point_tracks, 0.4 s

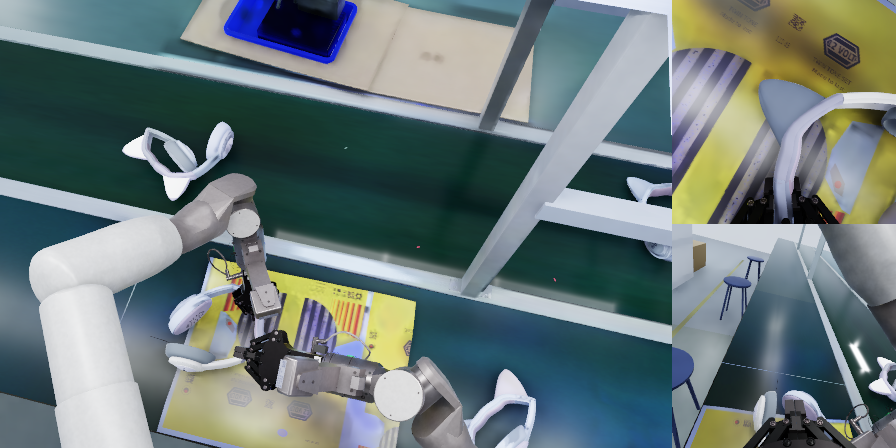R -148 198 823, -94 -13 32, 20 -96 19, 0. L -159 184 1092, 1 81 59, -94 21 -27, 14. Camera 1091, 0 -42 -91
0: (312.0, 368.7, 0.785)
1: (238.6, 358.5, 0.821)
2: (241.6, 345.5, 0.825)
10: (252.7, 269.5, 1.021)
11: (250.4, 316.0, 1.087)
12: (266.6, 311.8, 1.096)

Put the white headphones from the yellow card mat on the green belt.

10: (250.3, 262.7, 0.987)
11: (251.5, 310.2, 1.054)
12: (261.4, 307.7, 1.060)
